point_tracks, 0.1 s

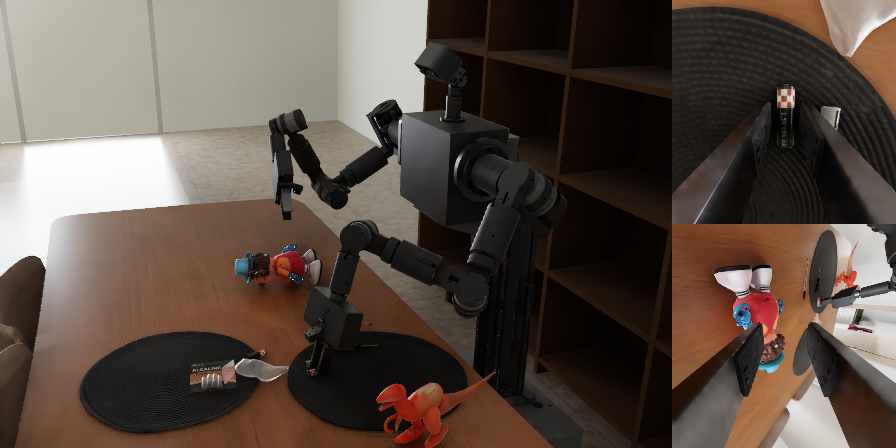R -139 -35 2003, 16 86 -48, 14 -50 -86, 34. L -37 313 1545, -25 95 19, -49 -30 82, 22. Camera 845, 0 -94 -34
0: (282.4, 176.8, 2.061)
1: (286.6, 216.7, 2.027)
2: (288.1, 206.8, 1.980)
10: (332.6, 316.0, 1.522)
11: (314.5, 361.9, 1.562)
12: (323.5, 370.8, 1.528)

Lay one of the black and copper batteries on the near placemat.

0: (282.3, 176.8, 2.061)
1: (286.6, 216.6, 2.026)
2: (288.0, 206.8, 1.980)
10: (332.6, 316.1, 1.522)
11: (313.9, 361.5, 1.565)
12: (324.2, 371.6, 1.525)
